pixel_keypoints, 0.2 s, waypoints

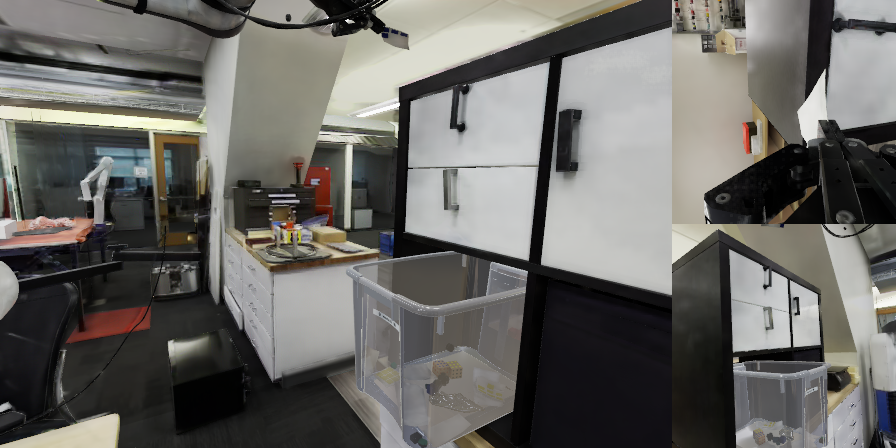R 81 -384 626, 81 29 51, -31 95 -3, 1. Camera 542, 2 -99 -15

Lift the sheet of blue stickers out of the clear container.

R516153541564205533562214534
